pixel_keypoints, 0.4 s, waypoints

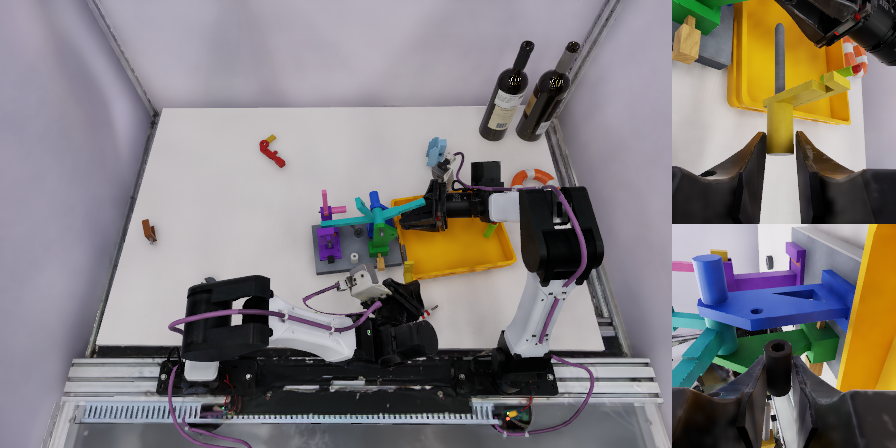R 157 -8 1001, -95 1 31, 28 44 85, 18. L 151 128 911, 23 -67 71, 65 -43 -62, 18. Camera 970, -3 -49 -87

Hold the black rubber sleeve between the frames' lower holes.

R621494491566493501567499486 L562661514570584517562589504
